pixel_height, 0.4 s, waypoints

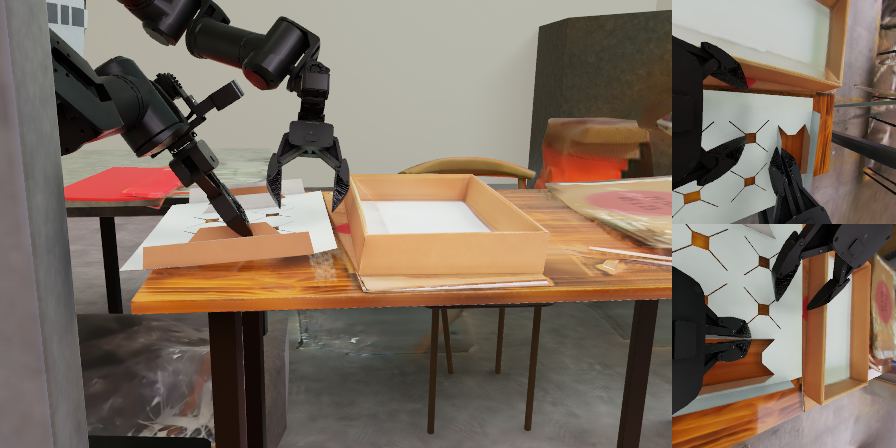R -145 264 978, 56 83 4, 8 -1 -100, 2. L -52 250 1061, -4 86 -51, -99 -9 -6, 87. Camera 292, 0 25 97, 100 0 0

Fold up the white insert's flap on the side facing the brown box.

R246232028500500500498 L306223023500500500501
